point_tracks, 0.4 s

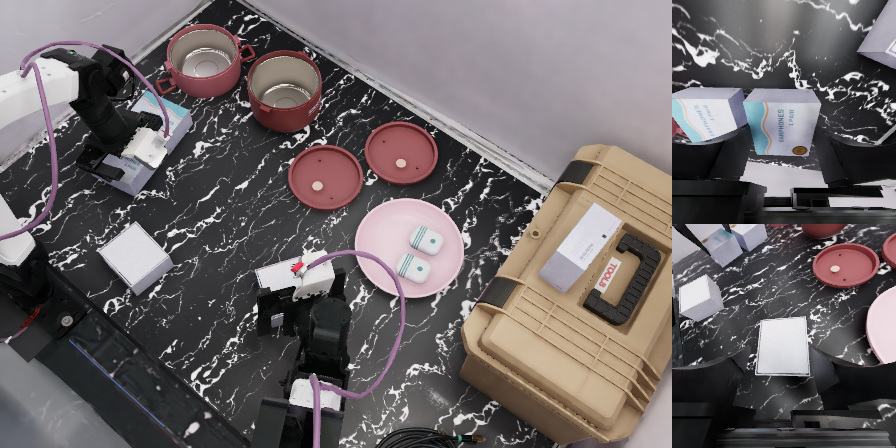R -82 116 1141, -38 -62 69, 92 -21 32, 92. L -399 -122 1264, 25 55 80, -47 79 -39, 89. Camera 1131, 3 -45 -89
0: (313.3, 344.5, 1.058)
1: (256.4, 300.4, 1.123)
2: (318.5, 284.2, 1.159)
10: (89.9, 116.1, 1.168)
11: (106.9, 181.1, 1.243)
12: (141.2, 137.8, 1.286)

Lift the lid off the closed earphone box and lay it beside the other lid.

0: (307.3, 356.2, 1.078)
1: (255.2, 312.2, 1.150)
2: (317.3, 294.8, 1.176)
10: (91.9, 120.0, 1.178)
11: (106.9, 185.9, 1.249)
12: (142.5, 142.2, 1.296)
